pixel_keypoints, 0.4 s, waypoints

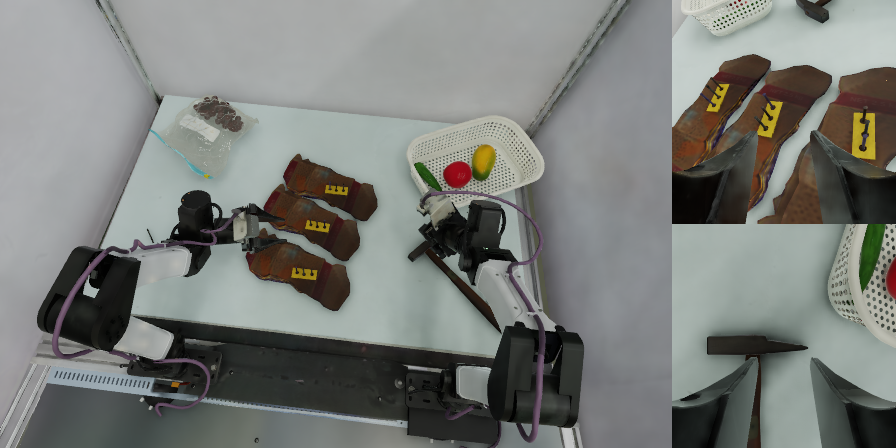R 248 20 953, -32 -31 90, 73 -68 2, 44. L -130 14 915, 97 -6 22, 10 98 -17, 44. Camera 955, 2 -46 -89

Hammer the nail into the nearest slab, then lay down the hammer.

done
